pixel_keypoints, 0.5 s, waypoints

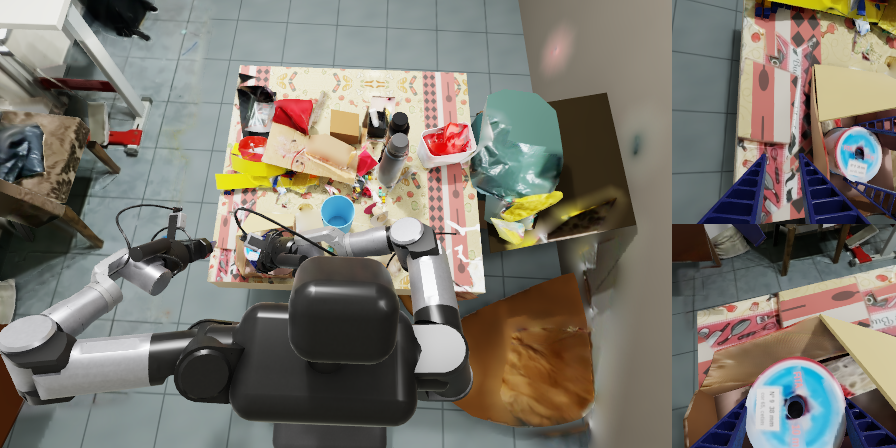R -253 82 1191, -72 0 69, 29 -91 30, 71. L -376 55 1130, 25 -23 94, 96 -8 -28, 29. Camera 1206, 1 -31 -95

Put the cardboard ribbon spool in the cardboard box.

R447541485417562484429515488 L346545499377527501365528499
